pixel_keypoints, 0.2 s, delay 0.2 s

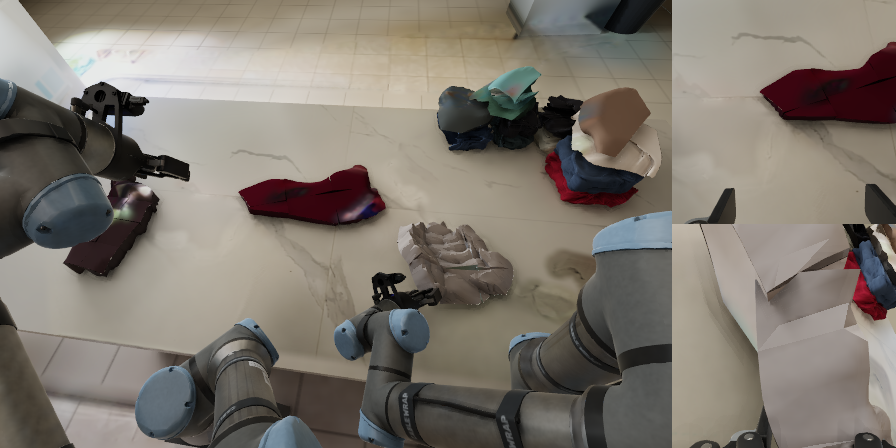R 254 176 833, 74 -21 64, 59 -25 -77, 44. L -334 -97 616, 11 8 99, 99 8 -12, 87. Camera 875, -4 -54 -84

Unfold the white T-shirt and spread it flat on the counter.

R566624507590599489597598523 L285402500357430501309425500
